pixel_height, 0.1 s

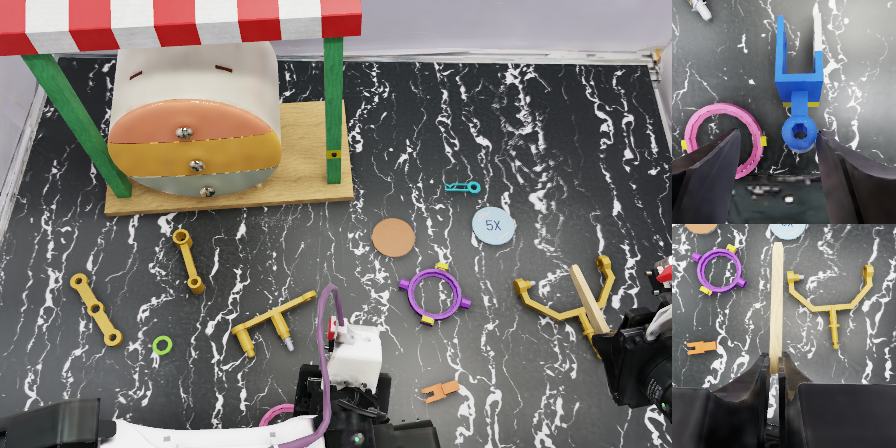R 292 618 172, -15 57 81, 98 0 18, 8. L 0 788 122, -4 79 62, 99 10 -6, 56. Camera 853, 0 90 44, 100 0 0

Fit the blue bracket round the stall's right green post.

R609337235500500500492 L346391091515495486499
